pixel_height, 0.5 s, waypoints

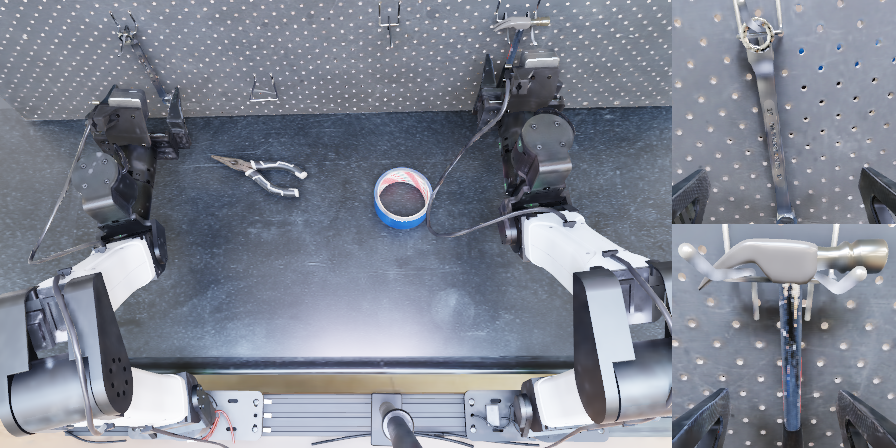R 203 698 419, -1 9 100, 100 1 1, 59. L -315 709 392, 1 8 100, 100 9 -2, 84. Camera 872, -5 96 26, 100 6 0

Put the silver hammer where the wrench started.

R514050187504501498502 L144066164503497489501
